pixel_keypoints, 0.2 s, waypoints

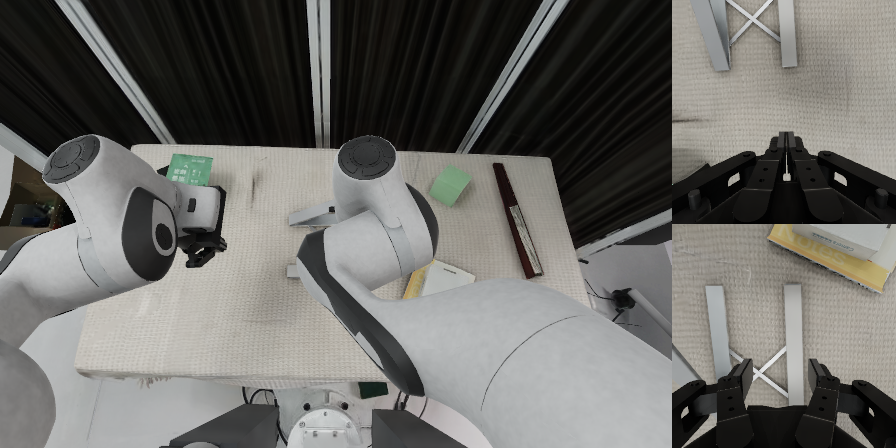R 49 35 733, 4 35 93, 0 94 -35, 50. L -228 39 691, 18 34 92, -2 94 -34, 1. Camera 863, 2 -36 -93

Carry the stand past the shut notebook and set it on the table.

R528530584522530572524580571 L344507483377545487379534485
